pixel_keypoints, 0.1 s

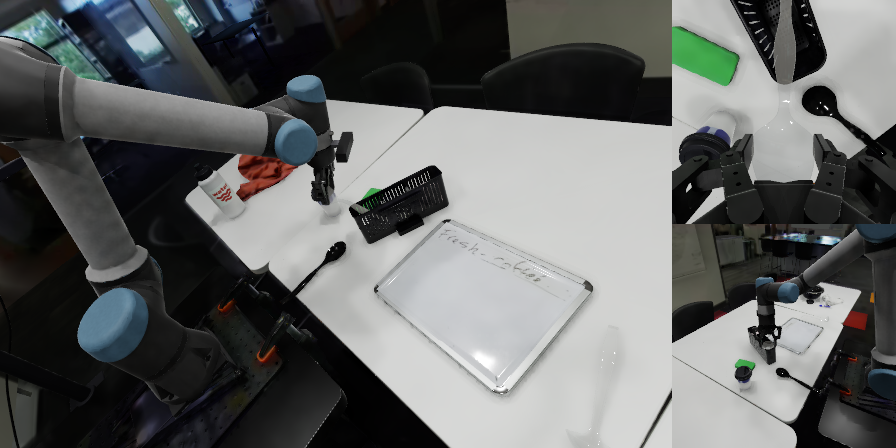R -22 -86 903, 14 69 71, -20 73 -66, 53. Camera 677, -40 -67 -62

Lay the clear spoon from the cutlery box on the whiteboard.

R453369470475421450471433479
